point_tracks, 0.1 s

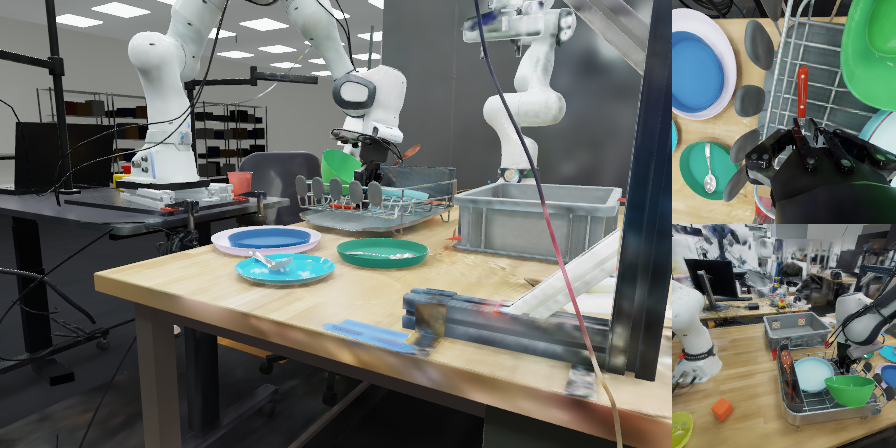R 70 -53 1236, -21 97 15, 47 -4 88, 23. Camera 237, 0 -98 -18
0: (372.9, 158.4, 1.217)
1: (359.1, 203.7, 1.217)
2: (366.0, 203.7, 1.255)

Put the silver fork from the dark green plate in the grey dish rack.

0: (373.0, 157.2, 1.218)
1: (359.3, 202.5, 1.217)
2: (366.1, 202.6, 1.255)
